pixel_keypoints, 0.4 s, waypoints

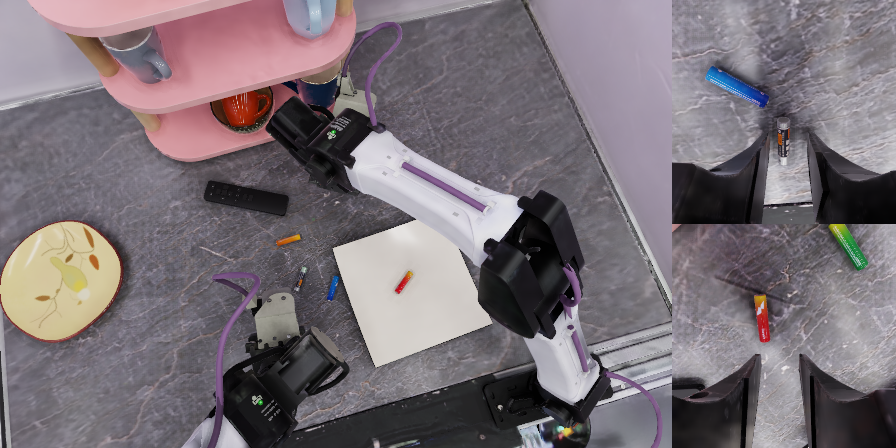R 6 -83 749, 12 -20 97, 96 26 -7, 30. L -77 235 692, -5 -6 100, 99 -15 4, 29. Camera 746, 1 -28 -96

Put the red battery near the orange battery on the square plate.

R490417499487400497511409498 L447771500468714500436721500
